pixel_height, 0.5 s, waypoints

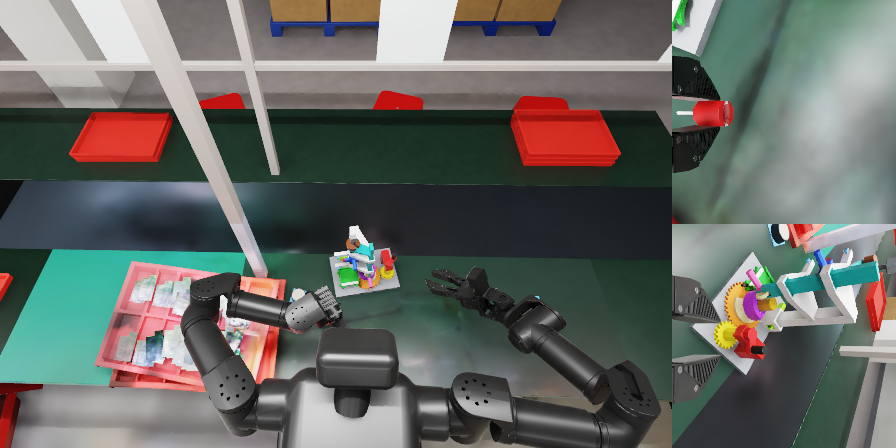R 292 1136 500, -63 53 57, 67 0 74, 31. L -63 1249 409, -7 97 24, -85 6 -52, 24. Camera 1319, -2 85 53, 100 2 0

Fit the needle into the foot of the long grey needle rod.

R432279183500500500501 L333305079508469469476
